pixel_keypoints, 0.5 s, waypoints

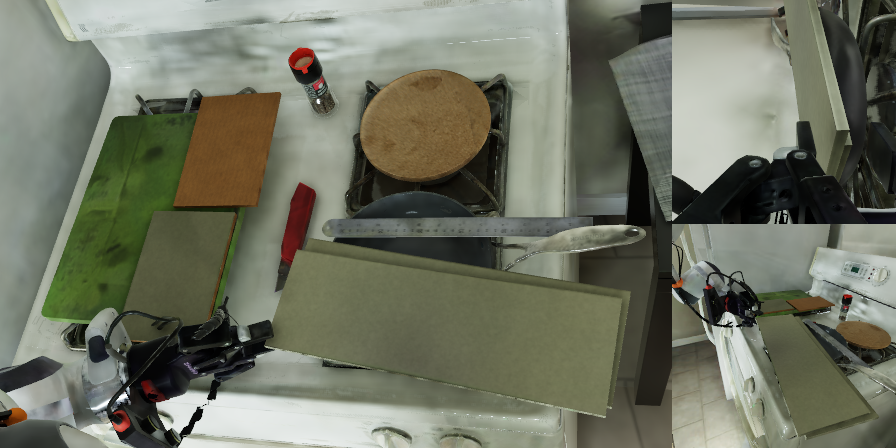R -81 134 920, 95 -30 -8, 22 46 86, 36. Camera 901, -28 -47 -84

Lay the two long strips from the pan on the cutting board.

R359698498446640503457662499
